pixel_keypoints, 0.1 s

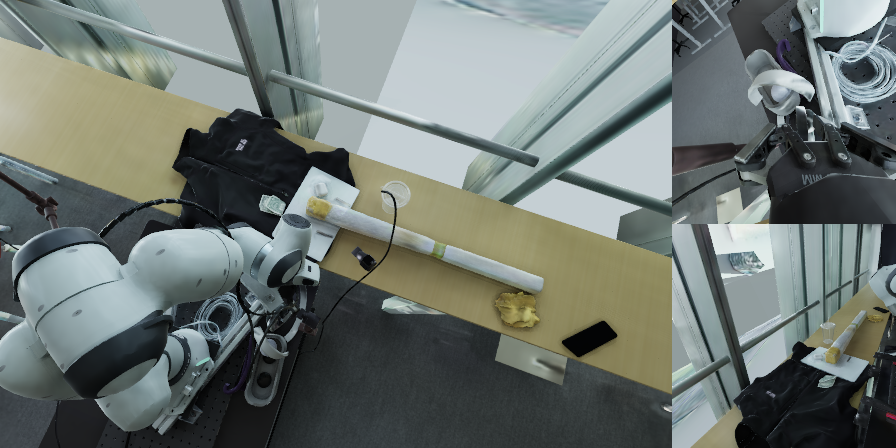R -173 263 1032, -25 79 56, -70 -55 45, 44. Camera 1270, 0 -26 -96

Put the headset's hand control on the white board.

R449594507444641515438632497
